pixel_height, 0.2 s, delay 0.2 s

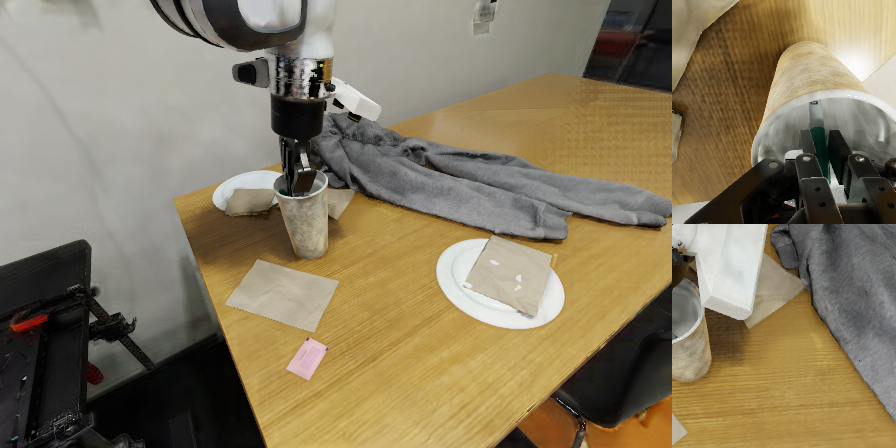R -90 299 448, -16 99 -5, 34 0 -94, 18. Camera 420, -5 63 78, 100 7 0

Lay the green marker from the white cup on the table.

R295198121500500501482
